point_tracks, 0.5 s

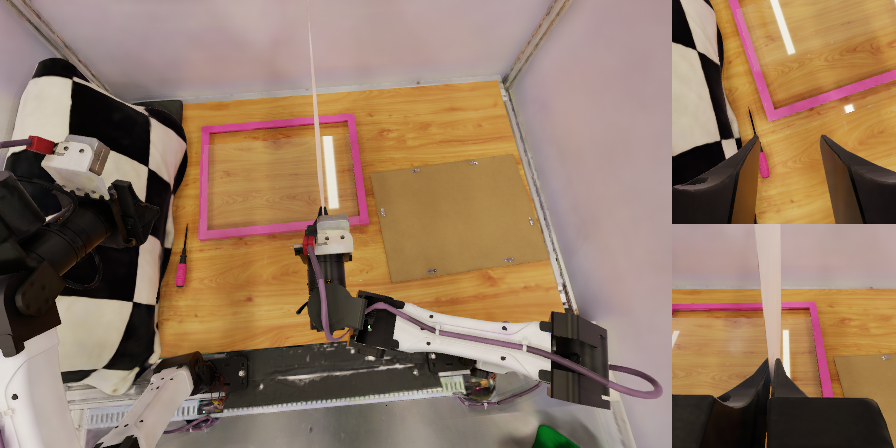R -23 -20 587, -7 -95 31, 100 -7 1, 1. L -318 -28 548, 16 -57 81, 98 17 -7, 44. Camera 844, -1 -32 -95
0: (327.3, 281.8, 0.550)
1: (316.7, 212.9, 0.587)
2: (329.1, 212.0, 0.587)
10: (82.6, 254.2, 0.451)
11: (157.6, 210.1, 0.546)
12: (120.5, 203.4, 0.550)

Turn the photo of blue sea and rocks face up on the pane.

0: (320.8, 283.5, 0.570)
1: (311.4, 215.7, 0.601)
2: (318.0, 218.3, 0.617)
10: (82.4, 254.2, 0.451)
11: (157.5, 210.1, 0.546)
12: (120.6, 203.5, 0.550)
